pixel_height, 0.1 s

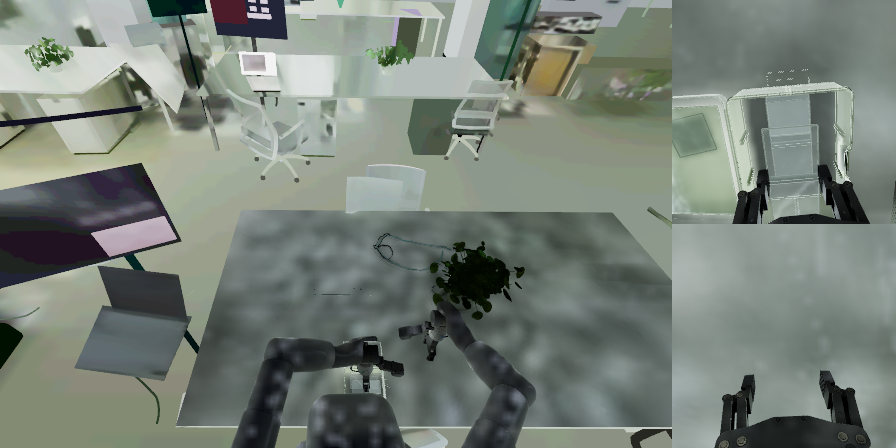R 399 1280 552, 0 100 0, 1 0 100, 62. L 141 1292 435, 9 100 0, -1 1 -100, 47. Camera 1358, 2 71 70, 100 -2 0

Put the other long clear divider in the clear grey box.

R427350078500500500501 L365384042499499500493
